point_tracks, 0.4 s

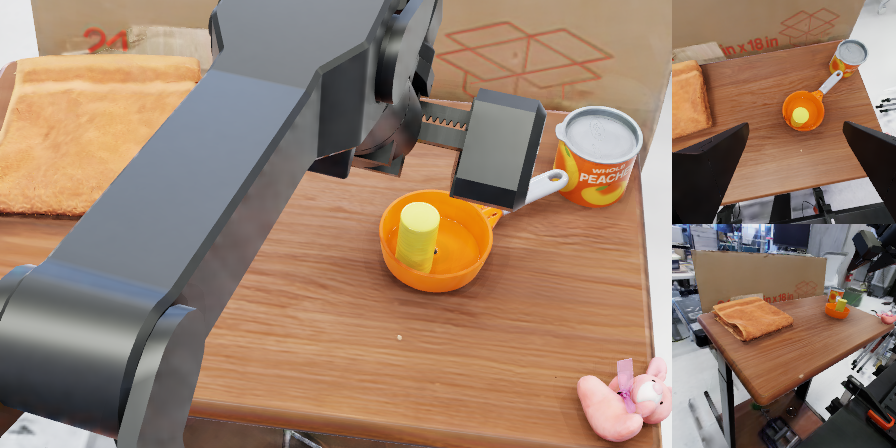R 34 -50 637, 18 9 98, 95 23 -20, 86. Camera 630, 0 -64 -77
0: (360.2, 107.5, 0.519)
1: (311.6, 128.3, 0.647)
2: (470.3, 164.3, 0.626)

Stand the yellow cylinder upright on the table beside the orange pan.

0: (413.8, 135.8, 0.601)
1: (361.6, 161.1, 0.729)
2: (502.6, 196.6, 0.706)
